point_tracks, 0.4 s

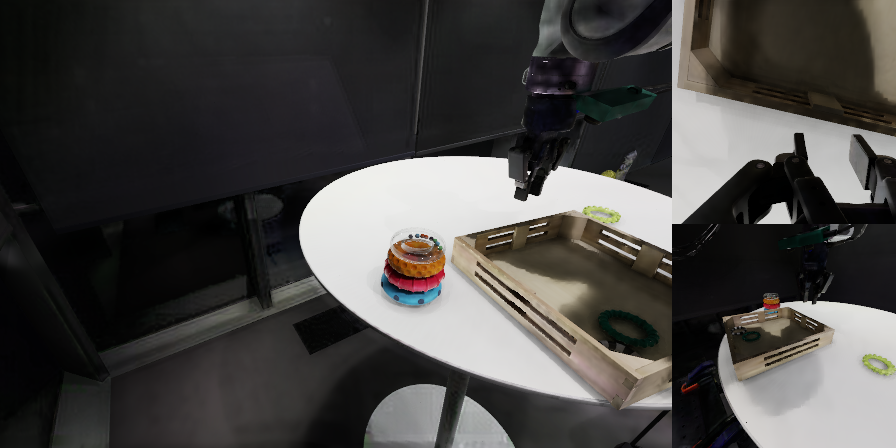R 349 -59 585, 5 87 48, -86 28 -43, 36. Camera 360, -4 -88 -48
0: (546.8, 123.5, 0.527)
1: (538.3, 187.9, 0.597)
2: (519.4, 195.3, 0.573)

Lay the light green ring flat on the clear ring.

0: (576.5, 120.1, 0.543)
1: (563.5, 183.6, 0.612)
2: (547.7, 189.8, 0.590)
